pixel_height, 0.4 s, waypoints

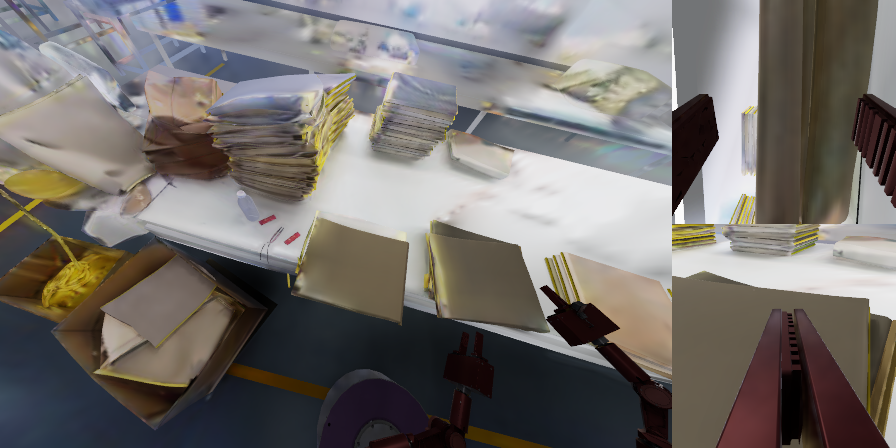R 834 644 128, -25 23 94, 97 0 25, 0. L 557 734 -22, 50 1 86, 0 100 -1, 60. Base. Camera 817, 8 87 49, 100 -9 0

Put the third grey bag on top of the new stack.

L477335084500500500499
